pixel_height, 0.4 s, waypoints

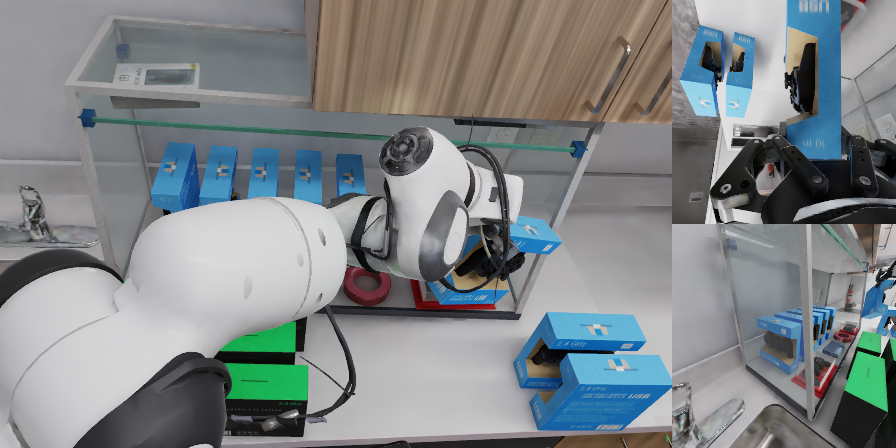R 330 604 597, 63 71 32, -39 -6 92, 56. Camera 923, 7 71 70, 100 -10 0

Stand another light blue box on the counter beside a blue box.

R540263244500538457460
